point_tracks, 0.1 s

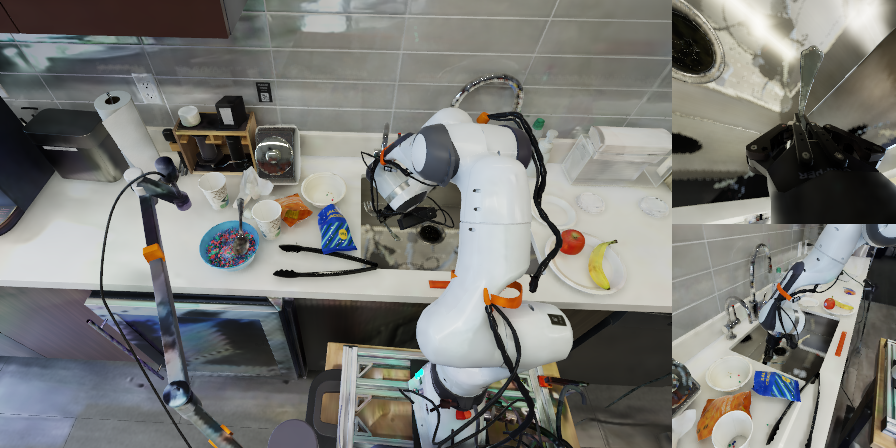R 172 -17 1347, -30 43 85, -85 28 -44, 9. Camera 1131, 0 -62 -78
0: (397.5, 203.8, 1.245)
1: (386.1, 218.2, 1.354)
2: (379.7, 220.5, 1.341)

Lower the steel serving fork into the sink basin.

0: (398.2, 207.2, 1.273)
1: (386.9, 220.7, 1.381)
2: (382.6, 222.2, 1.373)
